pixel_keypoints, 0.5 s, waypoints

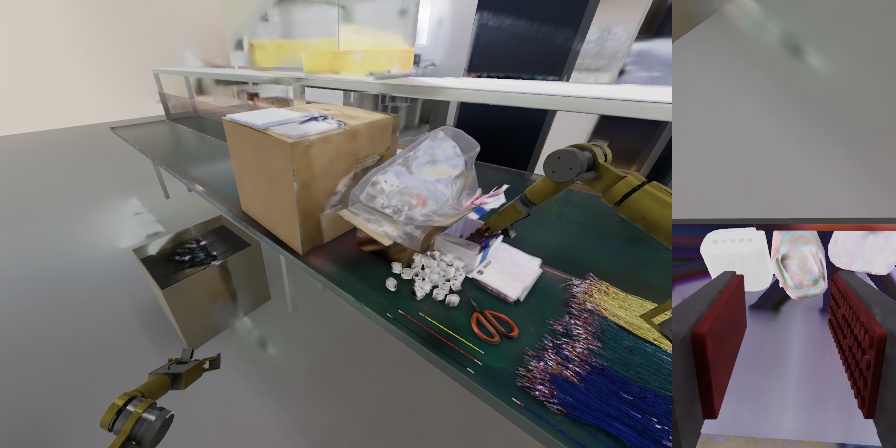R 411 44 825, -24 49 84, -78 42 -47, 32. L -415 420 865, 0 18 98, 100 -4 1, 83. Base. Camera 533, -1 -85 -53

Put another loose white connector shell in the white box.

R671488482645510489634524483 L349718500 B500500501
